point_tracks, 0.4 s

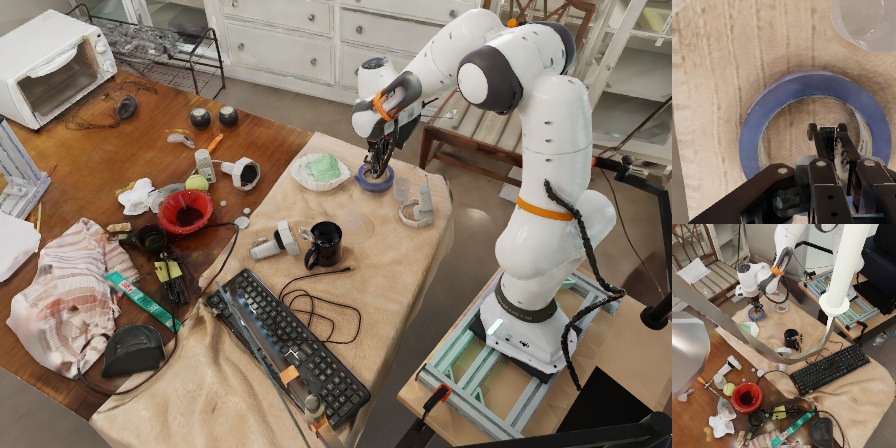R 123 -159 1502, 9 66 74, -48 68 -55, 10. Camera 1139, 0 -62 -79
0: (377.3, 136.0, 1.413)
1: (380.8, 165.6, 1.511)
2: (376.3, 172.1, 1.494)

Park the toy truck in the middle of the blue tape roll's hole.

0: (377.1, 141.5, 1.433)
1: (378.8, 170.8, 1.530)
2: (375.9, 175.2, 1.518)
